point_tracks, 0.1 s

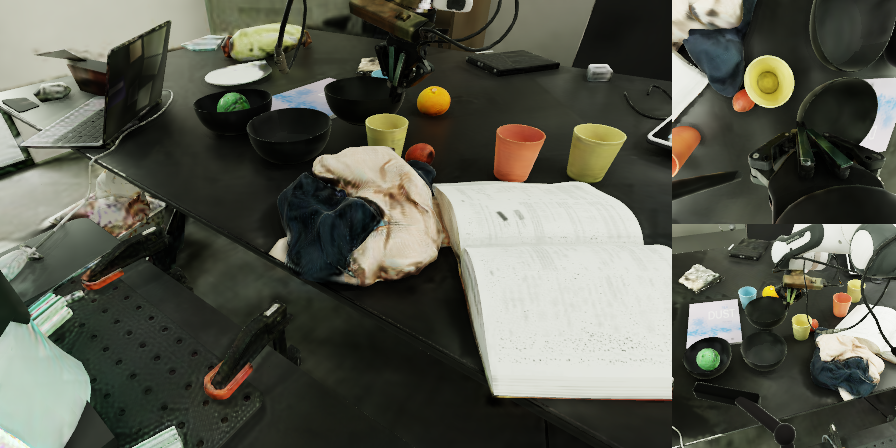R 115 -251 813, -12 71 69, -66 -58 48, 3. Camera 378, -2 -81 -59
0: (409.3, 32.9, 0.730)
1: (399.1, 98.6, 0.808)
2: (390.4, 93.5, 0.819)

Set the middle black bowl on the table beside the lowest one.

0: (409.9, 48.6, 0.755)
1: (400.3, 110.6, 0.833)
2: (393.1, 106.2, 0.843)
